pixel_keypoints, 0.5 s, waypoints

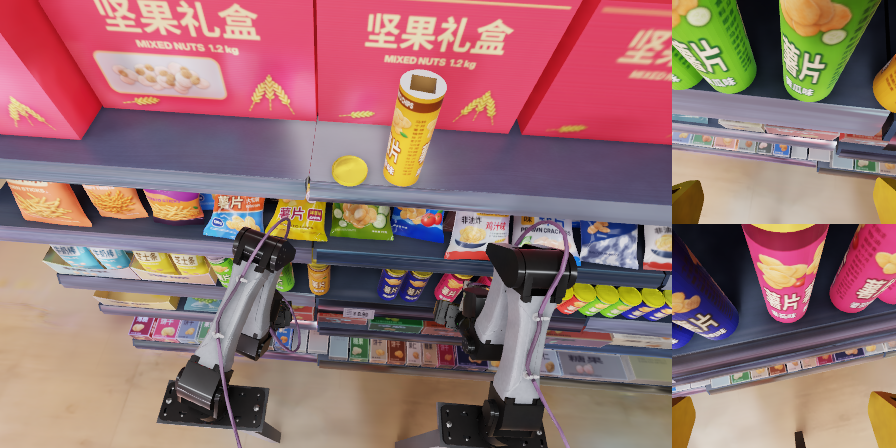R 335 237 1006, 12 -7 99, 97 23 -10, 83. L -195 235 1071, -7 -17 98, 100 -3 7, 83. Camera 1173, 2 -55 -84

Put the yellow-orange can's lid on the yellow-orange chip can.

R624646431597620441633635438 L427645489454619488415618493
